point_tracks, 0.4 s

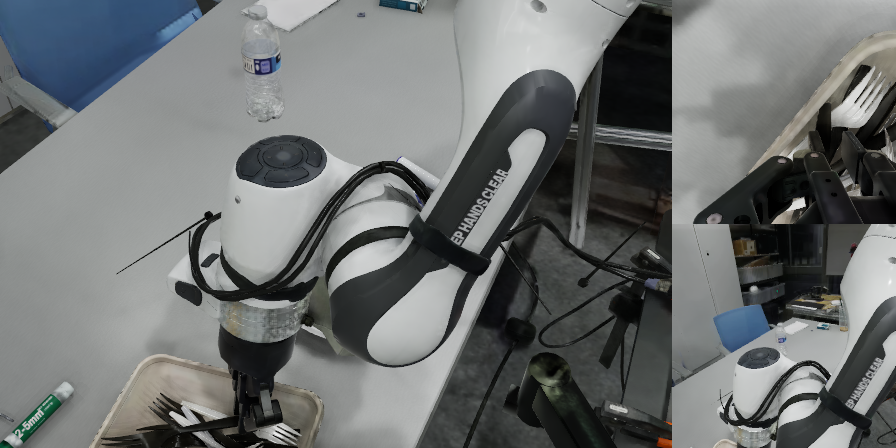R -98 208 782, -16 75 64, 33 65 -68, 22. Camera 732, 0 -71 -70
0: (256.1, 343.4, 0.705)
1: (241.9, 398.7, 0.796)
2: (251.1, 430.4, 0.768)

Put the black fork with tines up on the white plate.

0: (246.2, 349.0, 0.713)
1: (230.8, 402.6, 0.804)
2: (239.7, 434.3, 0.776)
